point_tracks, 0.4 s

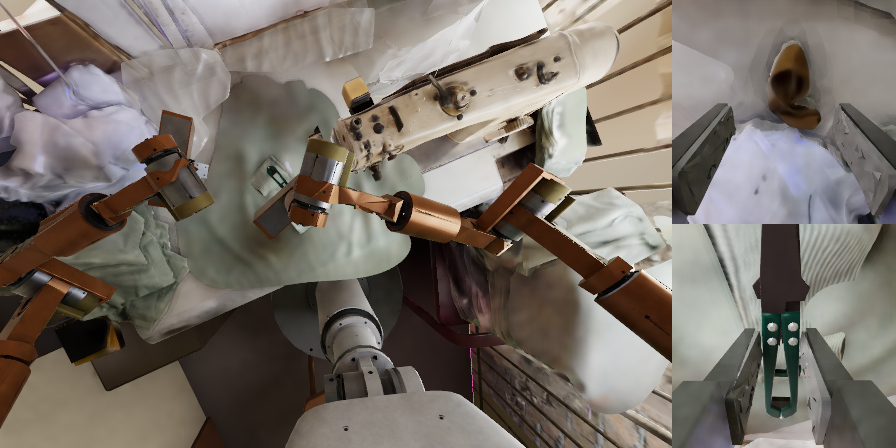R -102 -73 597, -24 -22 94, -74 67 -3, 16. L -334 -119 583, -42 -10 90, -18 98 3, 44. Camera 680, 8 4 -100
0: (295.2, 197.9, 0.483)
1: (295.7, 185.4, 0.597)
2: (283.5, 196.3, 0.596)
10: (172.7, 162.6, 0.474)
11: (177.4, 182.9, 0.584)
12: (182.1, 153.4, 0.582)

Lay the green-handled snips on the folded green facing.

0: (293.1, 196.4, 0.487)
1: (291.8, 186.9, 0.601)
2: (284.9, 193.4, 0.601)
10: (172.7, 162.5, 0.474)
11: (177.3, 182.9, 0.583)
12: (182.0, 153.3, 0.581)
